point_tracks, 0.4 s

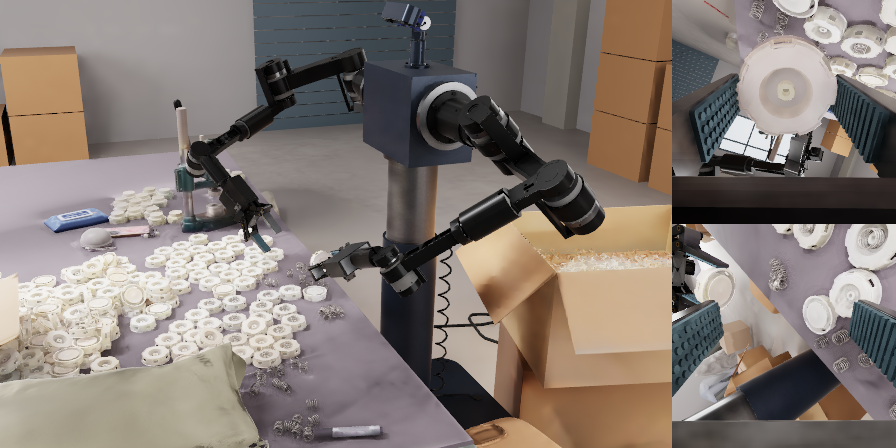R -171 48 1971, 62 74 -27, -40 59 70, 80. L -33 98 1855, -40 9 91, -77 51 -39, 60. Camera 873, 0 -94 -34
0: (246.8, 209.2, 2.003)
1: (279.0, 230.9, 1.936)
2: (266.7, 252.0, 2.006)
10: (342.2, 260.5, 1.746)
11: (310.7, 271.0, 1.840)
12: (335.0, 254.4, 1.871)

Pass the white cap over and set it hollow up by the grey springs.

0: (240.5, 211.4, 1.995)
1: (274.1, 236.8, 1.941)
2: (256.3, 256.1, 2.008)
10: (342.1, 261.1, 1.733)
11: (314.1, 277.4, 1.826)
12: (334.8, 263.5, 1.856)
